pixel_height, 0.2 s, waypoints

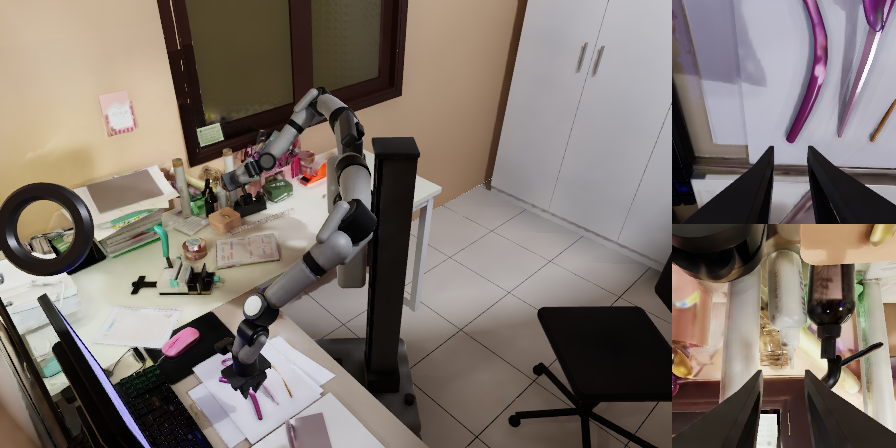R -415 964 1681, -53 62 59, -75 -1 -66, 31. L -212 1025 773, -2 100 0, 74 1 68, 24. Base. Camera 1111, 0 56 83, 100 0 0

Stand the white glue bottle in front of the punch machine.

R229184147500500500501 L249391090500500500502 B500500500
